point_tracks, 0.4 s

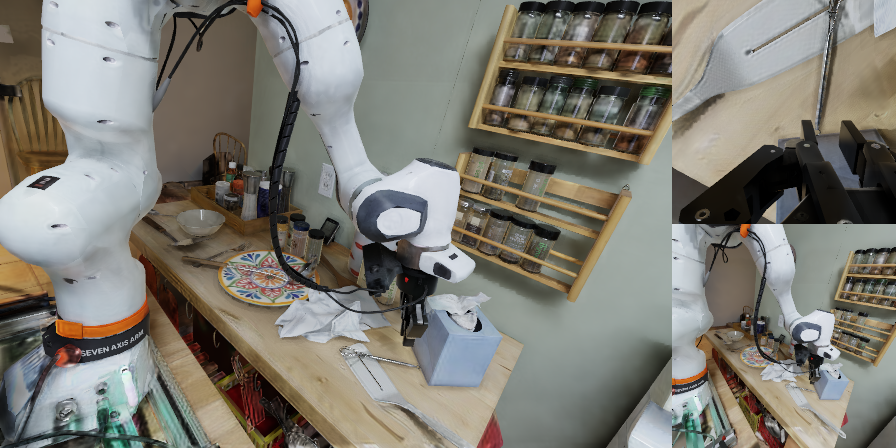R 141 221 652, -5 92 38, 2 -38 92, 24. Camera 507, 18 -91 -38
0: (416.1, 283.8, 0.606)
1: (409.2, 343.5, 0.631)
2: (405.3, 327.9, 0.672)

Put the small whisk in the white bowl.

0: (407.4, 301.0, 0.630)
1: (401.4, 357.9, 0.655)
2: (398.6, 342.1, 0.696)
